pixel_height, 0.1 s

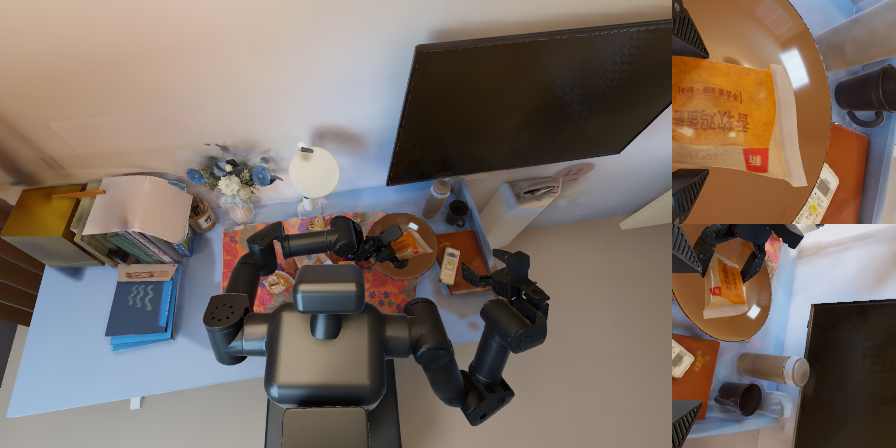R 428 1006 425, -30 58 76, 93 -2 38, 108. L 241 1236 549, 57 75 33, 44 6 -90, 98. Camera 1282, -1 88 47, 100 1 0

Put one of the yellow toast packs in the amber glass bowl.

L399252030499500500497
